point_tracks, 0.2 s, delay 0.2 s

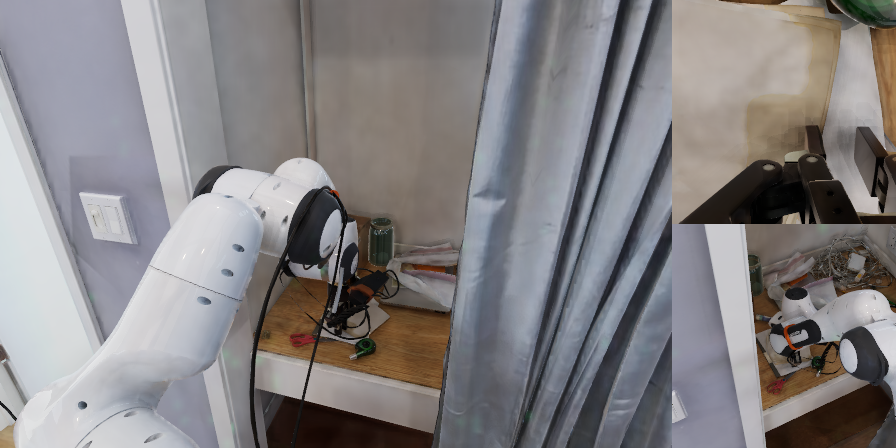R 14 299 1096, 0 91 42, -55 35 -76, 25. Camera 767, -2 -90 -43
0: (341.1, 293.2, 1.046)
1: (345.0, 323.6, 1.113)
2: (336.6, 332.2, 1.079)

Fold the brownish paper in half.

0: (341.5, 293.9, 1.055)
1: (343.9, 325.9, 1.114)
2: (339.9, 329.9, 1.099)
